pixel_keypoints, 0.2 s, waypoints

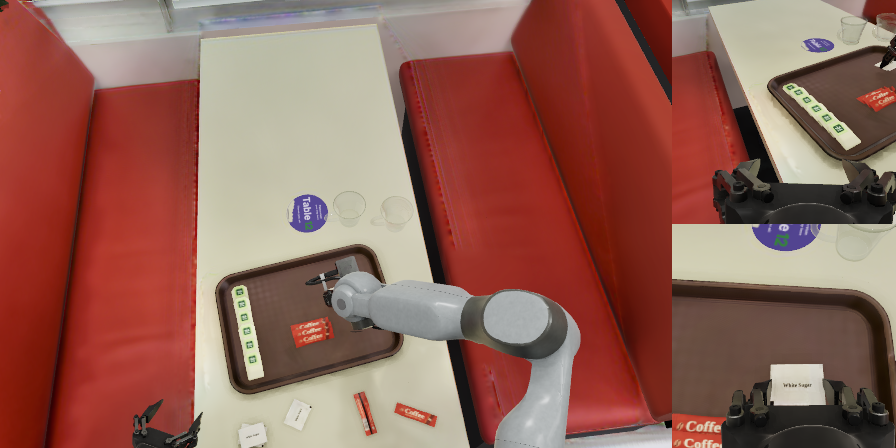R 15 168 1361, -11 10 99, 94 -31 13, 56. L -319 380 1151, 24 -38 89, 96 24 -15, 89. Camera 1308, -1 -50 -87

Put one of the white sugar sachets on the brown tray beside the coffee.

R512608507499609509513603505
